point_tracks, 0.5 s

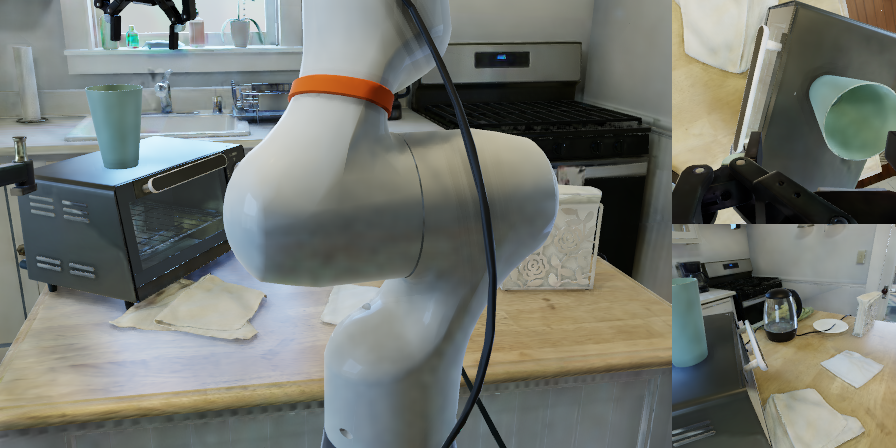R -295 -274 1056, -12 93 35, -98 -17 12, 88. Camera 468, 0 -95 -31
0: (145.8, -37.2, 1.014)
1: (177.6, 50.5, 1.050)
2: (111.5, 40.9, 1.063)

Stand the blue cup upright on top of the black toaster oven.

0: (146.8, -33.7, 1.017)
1: (177.0, 54.1, 1.050)
2: (111.1, 43.8, 1.063)
